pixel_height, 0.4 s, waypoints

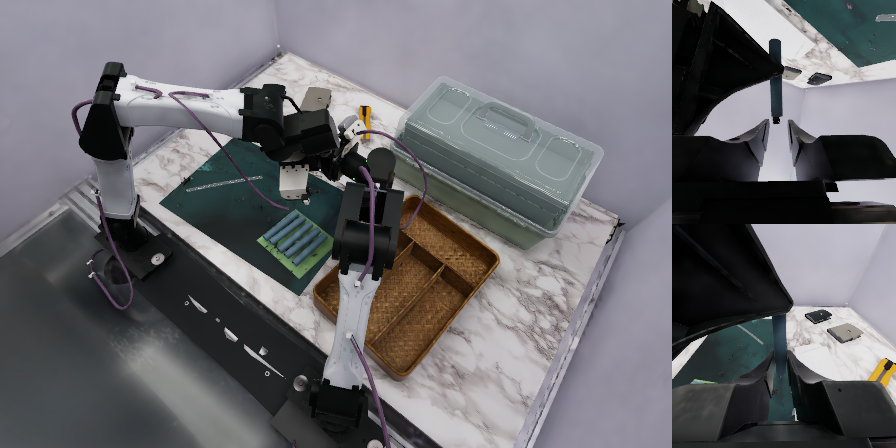R -47 693 619, -81 -11 58, 59 -2 81, 17. L -71 626 617, 16 76 63, -98 18 5, 28. Camera 831, 0 85 52, 100 0 0

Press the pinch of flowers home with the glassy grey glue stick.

R316152139500501500493 L291116244493492492501
